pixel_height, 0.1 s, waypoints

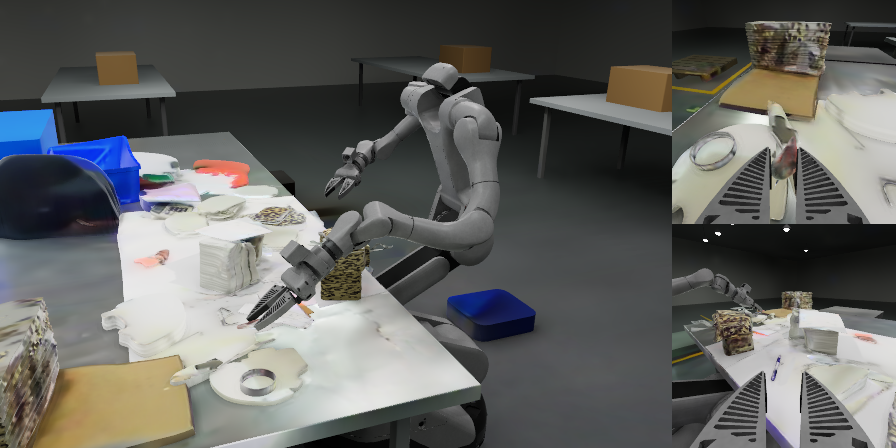R -9 674 2168, -40 28 -87, -91 1 42, 46. L -194 728 1308, -71 54 -44, -53 -1 85, 33. Camera 821, 0 34 94, 100 0 0

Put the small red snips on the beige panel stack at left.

R334195147500500500499 L254332080500496501496
